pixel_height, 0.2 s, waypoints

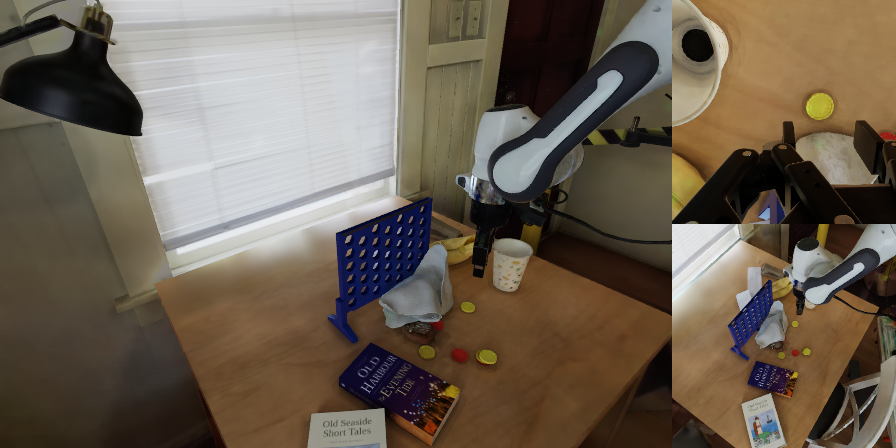R 294 494 690, -1 100 -2, -46 -2 -89, 49. Camera 605, -3 47 88, 100 6 0

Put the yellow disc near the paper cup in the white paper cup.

R475282076502491498499
